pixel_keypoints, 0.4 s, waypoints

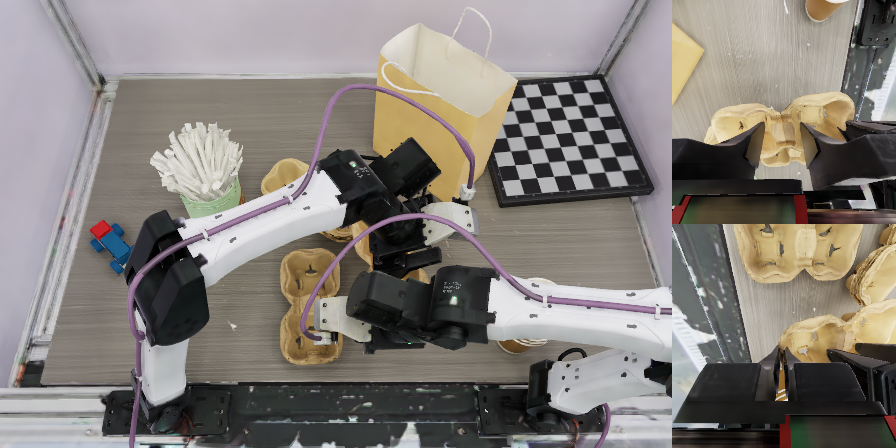R 88 153 846, -31 20 93, -2 -98 20, 6. L 103 52 877, 50 42 76, 1 87 -49, 55. Camera 951, -1 -49 -87

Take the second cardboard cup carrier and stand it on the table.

R596662539559677533559658533 L499493466542572471537503473
